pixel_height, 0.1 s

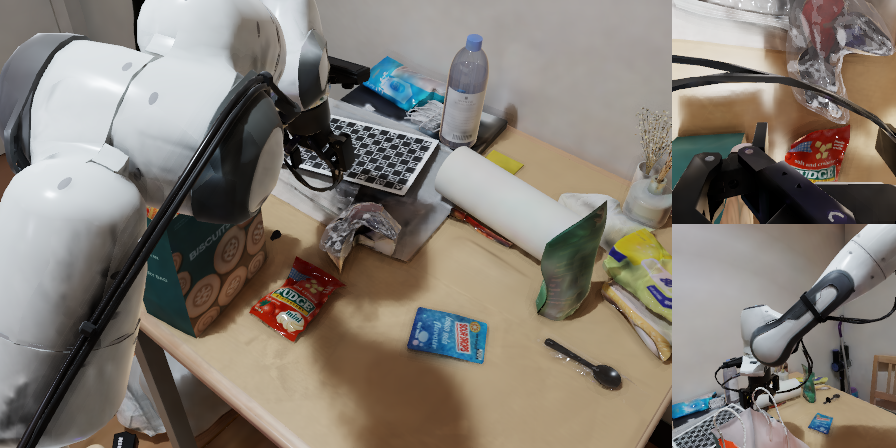R -31 771 865, 12 99 5, 83 -7 -55, 79. Camera 971, 0 72 70, 100 0 0

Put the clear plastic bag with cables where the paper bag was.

R327190165503498503501
